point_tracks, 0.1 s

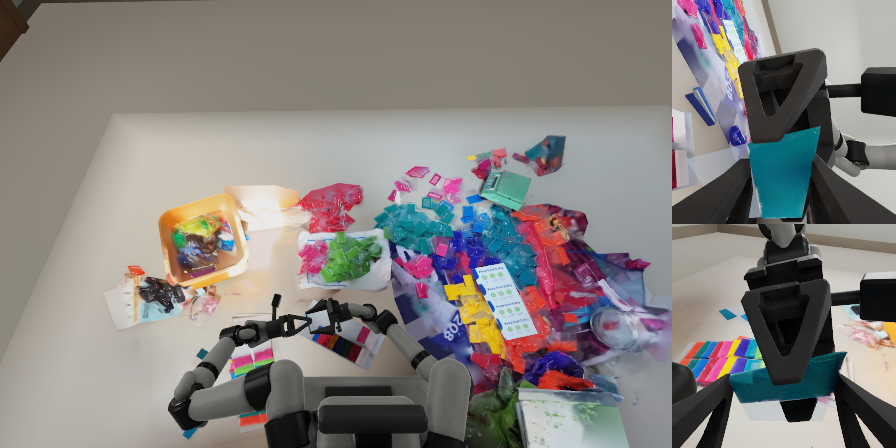R -82 321 1288, -96 29 0, -26 -85 47, 64. L -90 318 1290, 97 -20 11, 5 -29 -95, 32. Camera 1465, -2 -55 -83
0: (346.1, 311.6, 1.288)
1: (313.9, 334.8, 1.268)
2: (308.1, 310.2, 1.307)
10: (272.2, 329.5, 1.276)
11: (308.4, 320.7, 1.265)
12: (308.7, 321.6, 1.315)

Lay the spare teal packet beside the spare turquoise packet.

0: (346.1, 311.4, 1.288)
1: (314.6, 337.3, 1.265)
2: (307.6, 307.6, 1.312)
10: (272.1, 329.5, 1.276)
11: (308.5, 320.7, 1.266)
12: (308.7, 321.6, 1.312)
